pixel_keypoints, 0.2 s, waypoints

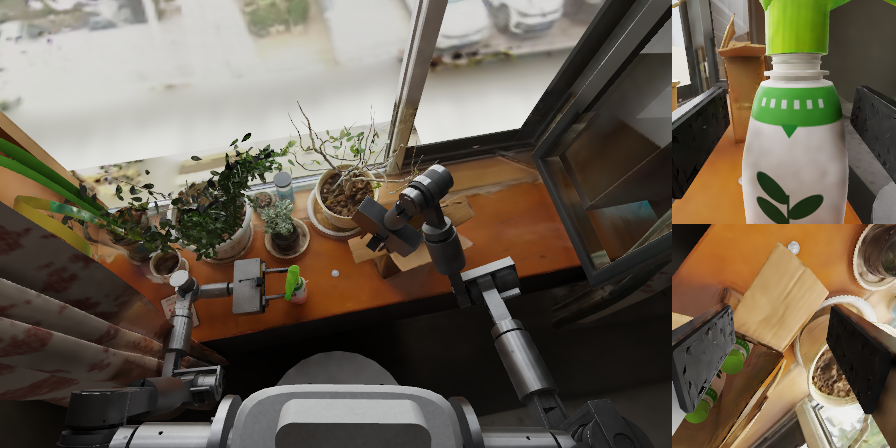R 101 46 1085, -16 29 94, -81 -58 4, 52. L -136 176 1198, 99 -13 -11, 7 91 -42, 70. Camera 1309, 1 -42 -91

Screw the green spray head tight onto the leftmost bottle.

R549507500546536500527515500 L418594504457612505456566508
